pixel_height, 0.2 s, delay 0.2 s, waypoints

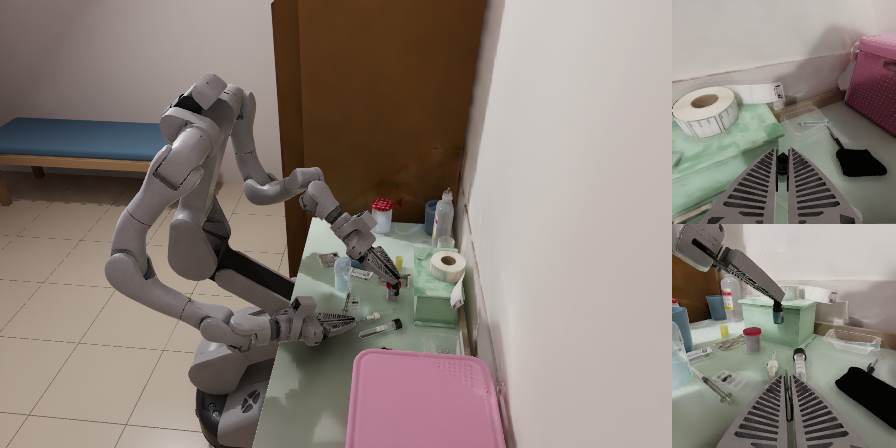R 44 1065 1053, 86 31 42, 44 0 -90, 6. L 171 969 1138, 69 56 -45, -54 0 -84, 13. Camera 1122, 0 56 83, 100 0 0

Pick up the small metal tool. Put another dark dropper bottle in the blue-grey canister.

R351322057500500501494 L390266171499497498487
